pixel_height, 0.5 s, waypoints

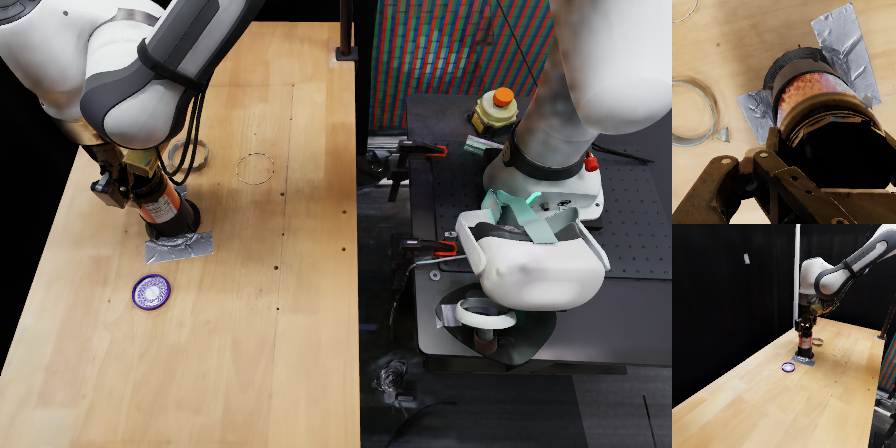R -323 616 393, -1 100 0, -25 0 -97, 71. Camera 745, 0 89 46, 100 0 0

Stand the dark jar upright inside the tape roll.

R135162181498500499460
